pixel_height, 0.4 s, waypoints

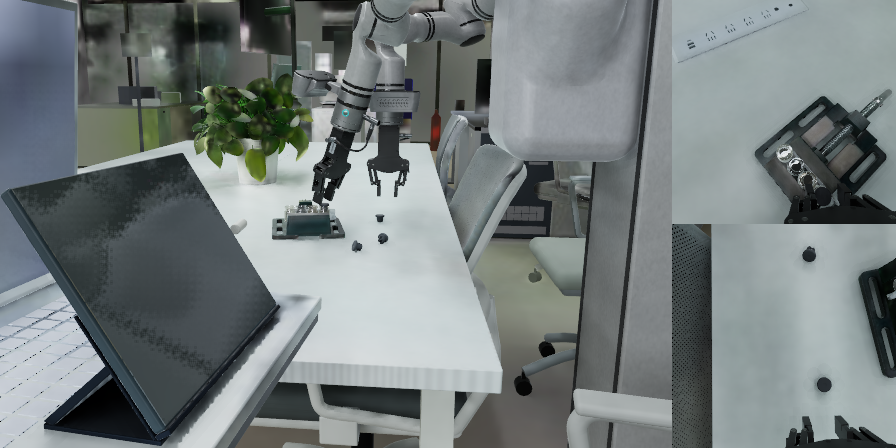R 108 220 1318, -1 100 0, -99 -1 12, 30. L -22 204 1173, -28 94 20, 57 -1 82, 30. Camera 283, 0 22 98, 100 0 0

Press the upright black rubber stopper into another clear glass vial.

R383197051500510500500 L325181109499500500501
